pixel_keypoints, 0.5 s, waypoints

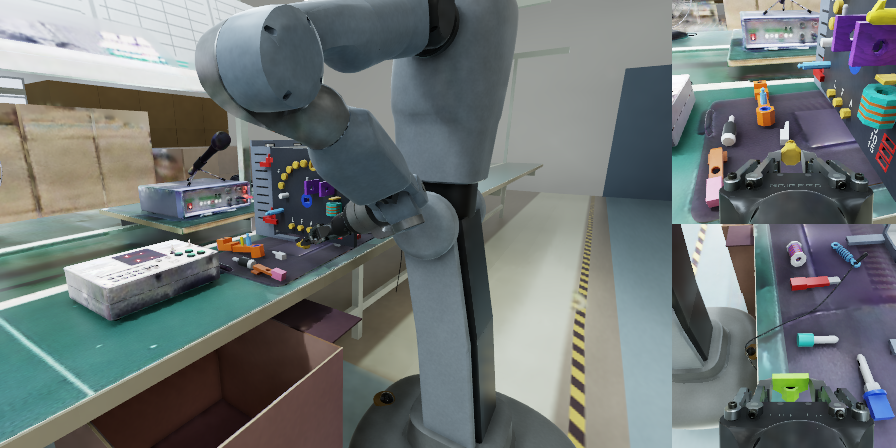R 208 -48 1239, -34 91 -23, -78 -13 62, 41. L -69 44 849, -62 31 72, 71 -17 68, 23. Camera 309, 0 -97 -24

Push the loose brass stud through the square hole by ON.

R573446524558480517554478498 L502505500474525491469529510
